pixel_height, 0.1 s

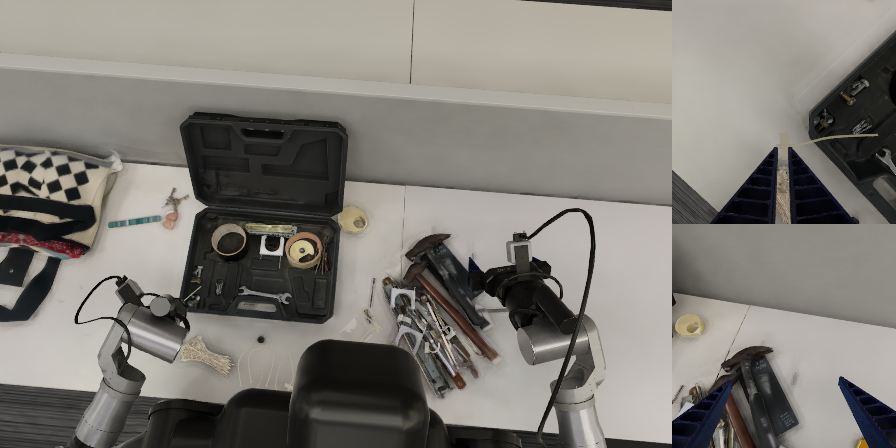R 351 1152 350, -16 62 77, 98 3 18, 103. L -372 1247 233, -20 93 30, 73 -6 68, 12. Camera 1355, 1 94 35, 100 -1 0

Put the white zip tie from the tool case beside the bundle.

L157330102497488499488
